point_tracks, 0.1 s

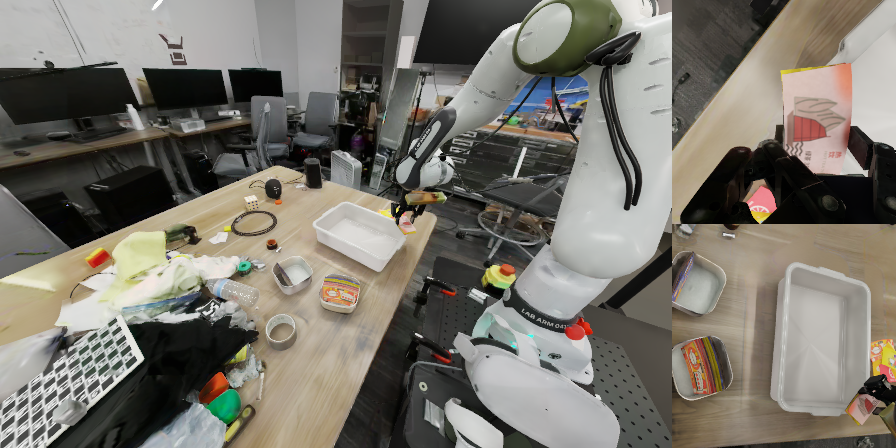R 292 -8 945, -3 80 59, -99 6 -13, 58. Camera 657, 3 -81 -59
0: (410.8, 197.7, 0.873)
1: (412.9, 221.7, 0.950)
2: (395.6, 222.7, 0.939)

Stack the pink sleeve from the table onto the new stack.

0: (410.8, 197.6, 0.873)
1: (411.8, 221.7, 0.949)
2: (396.6, 222.6, 0.940)
